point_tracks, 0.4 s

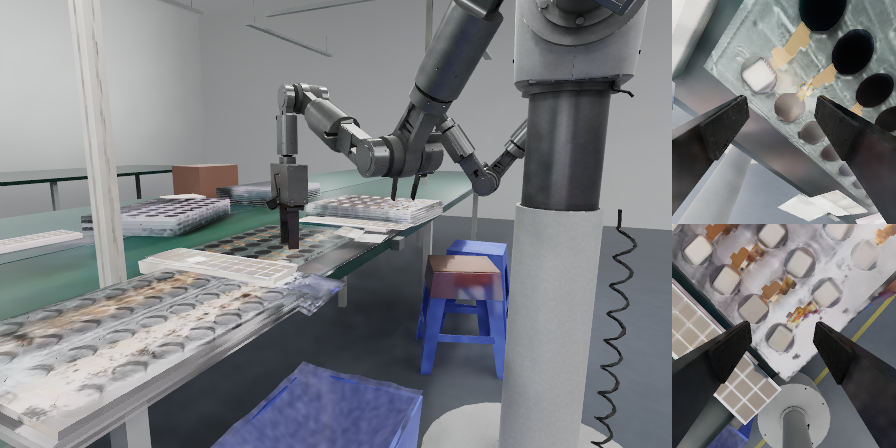R 223 -93 1425, -9 84 53, 97 -6 24, 62. L -106 37 983, 1 99 17, -35 -16 92, 64. Camera 266, -1 -98 -18
0: (409.6, 162.7, 1.361)
1: (391.7, 196.4, 1.415)
2: (414.6, 195.4, 1.434)
10: (288.2, 187.7, 0.963)
11: (285.1, 236.8, 1.022)
12: (294.2, 243.8, 0.945)

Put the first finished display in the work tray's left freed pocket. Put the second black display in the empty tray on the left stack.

0: (408.0, 165.9, 1.363)
1: (392.2, 199.2, 1.420)
2: (411.2, 198.5, 1.436)
10: (291.8, 192.2, 0.977)
11: (289.6, 240.8, 1.031)
12: (297.0, 246.9, 0.967)
